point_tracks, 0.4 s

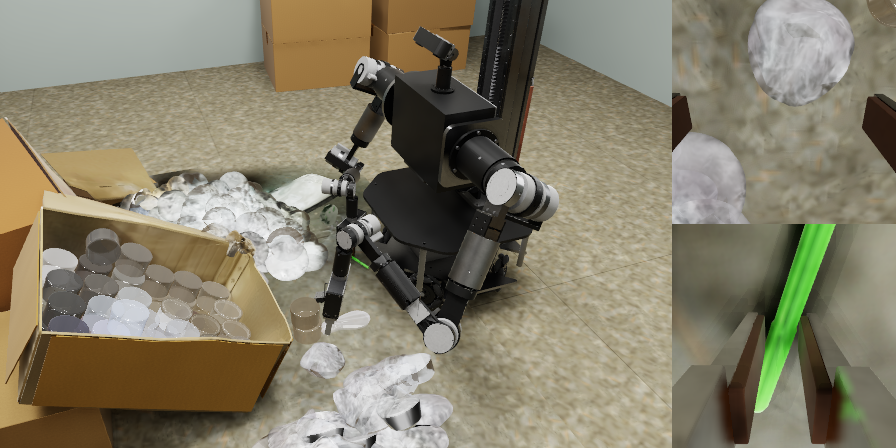R 59 116 2261, 1 82 57, -54 49 -69, 14. L -15 272 1661, -14 80 58, 17 -55 81, 74. Camera 1391, 0 -83 -56
0: (351.6, 228.8, 2.192)
1: (353.7, 252.1, 2.272)
2: (349.0, 256.6, 2.249)
10: (336.8, 289.1, 1.591)
11: (333.7, 309.5, 1.699)
12: (327.6, 332.5, 1.623)

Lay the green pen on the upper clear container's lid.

0: (348.8, 230.0, 2.169)
1: (350.9, 253.6, 2.248)
2: (346.4, 258.0, 2.226)
10: (336.8, 289.0, 1.591)
11: (333.6, 309.5, 1.699)
12: (327.5, 332.4, 1.623)
